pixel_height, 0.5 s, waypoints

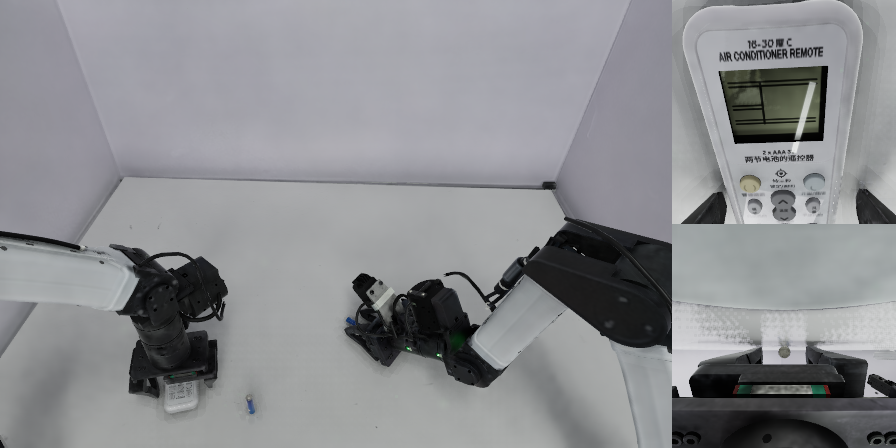R 53 659 486, -70 47 54, -61 0 -79, 44. L -231 654 362, -1 100 -1, 98 1 19, 76. Camera 671, 1 66 76, 100 -2 0

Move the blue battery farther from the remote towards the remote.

R360320024500500499459 L183385018500499500501
